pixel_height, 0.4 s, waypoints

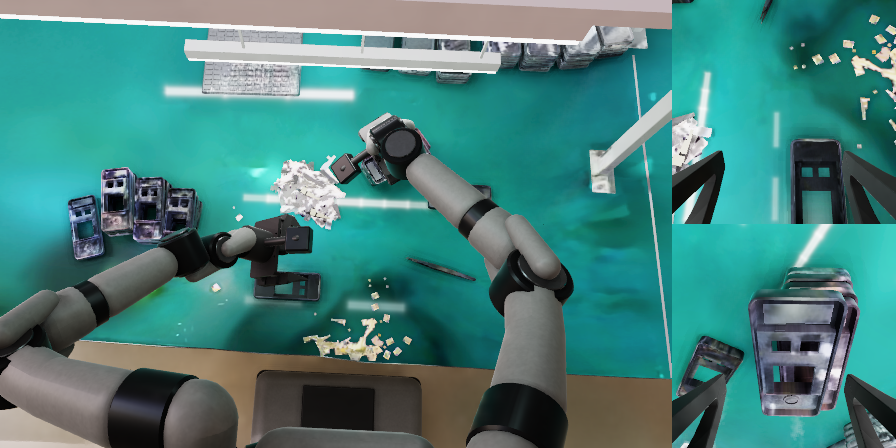R 116 1064 473, 19 98 9, -48 1 88, 75. L -55 1063 276, 69 73 -2, -5 2 -100, 75. Camera 1169, 1 95 31, 100 -1 0

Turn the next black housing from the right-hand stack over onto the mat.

R389160101500500500501 L302258106500500500501
